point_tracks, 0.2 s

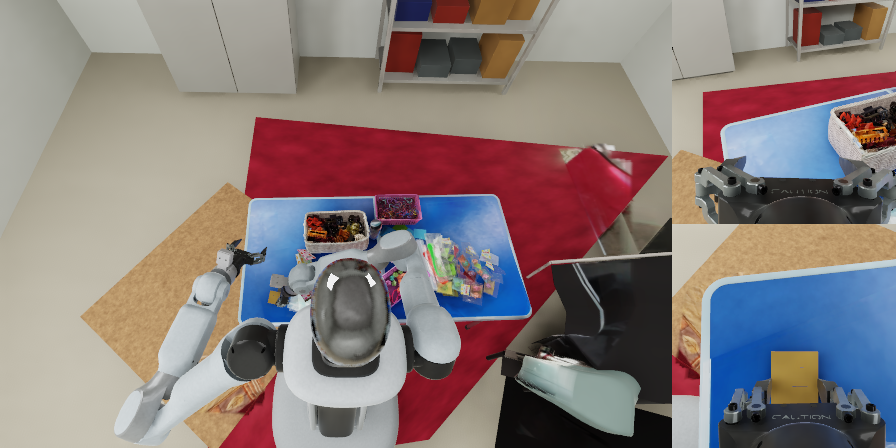R -239 303 1433, -42 38 82, 9 -88 46, 51. L -303 72 1297, 23 -41 88, 95 28 -12, 101. Camera 1432, 2 -46 -89
0: (286.6, 291.2, 1.335)
1: (276.1, 306.4, 1.417)
2: (279.0, 289.5, 1.449)
10: (239.0, 259.4, 1.191)
11: (269.5, 248.0, 1.290)
12: (239.3, 238.6, 1.304)

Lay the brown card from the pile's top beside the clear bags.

0: (286.4, 291.3, 1.335)
1: (276.3, 305.1, 1.420)
2: (278.7, 291.0, 1.447)
